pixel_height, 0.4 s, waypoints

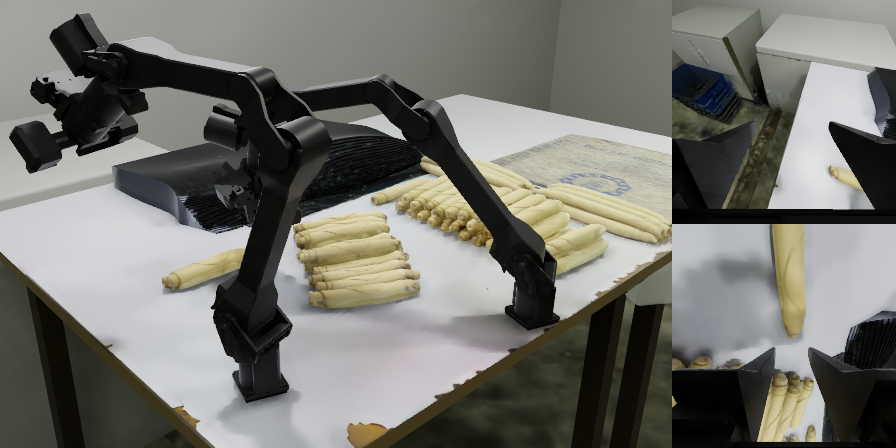R -145 515 1210, -15 96 24, -57 -29 77, 38. L -412 327 1017, -66 65 39, 50 0 86, 86. Camera 604, 0 39 92, 100 0 0

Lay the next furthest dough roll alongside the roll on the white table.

R330202091482532491501 L058159277
